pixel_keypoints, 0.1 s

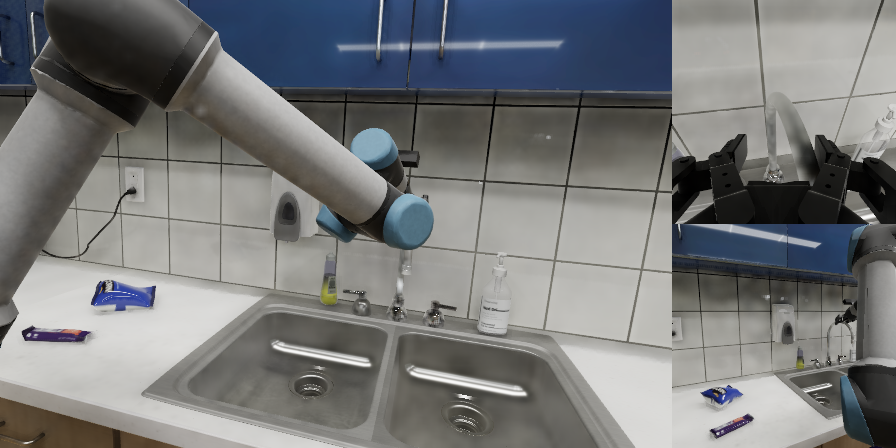R 159 -26 866, 34 35 87, 91 12 -40, 60. Camera 429, 6 -98 -17

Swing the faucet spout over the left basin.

R544448511544478507573483506
